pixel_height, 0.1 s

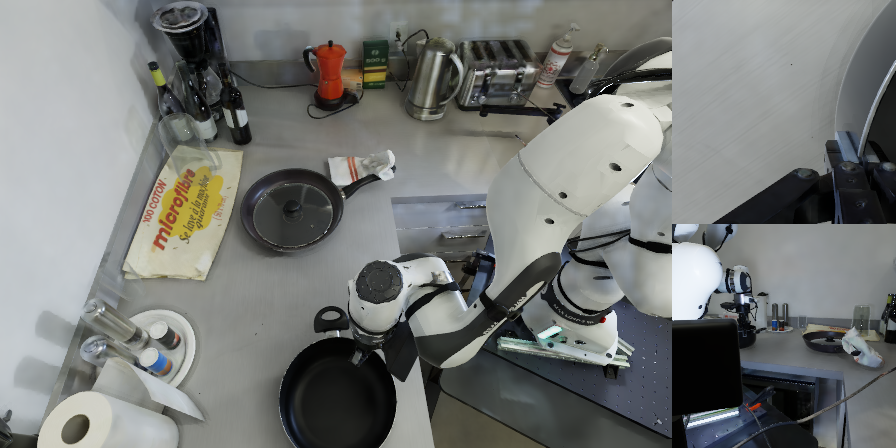R 71 831 241, 2 100 0, -57 1 -82, 4. Camera 921, 0 82 58, 100 0 0

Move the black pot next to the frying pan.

R365333132500491502496
